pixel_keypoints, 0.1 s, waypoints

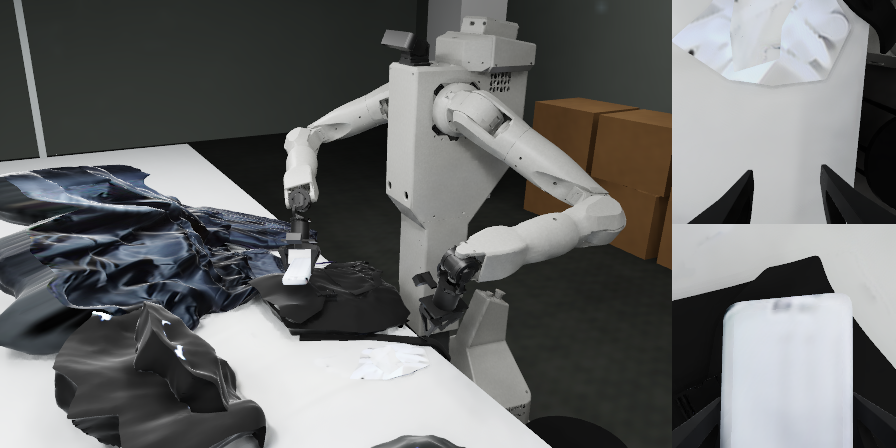R -110 137 1844, -2 99 -10, -99 0 14, 74. L 240 257 1514, -17 79 59, 86 -17 48, 42. Camera 927, 0 -94 -34

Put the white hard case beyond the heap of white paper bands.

R468533440476597441457595437 L611603500608651502586662499
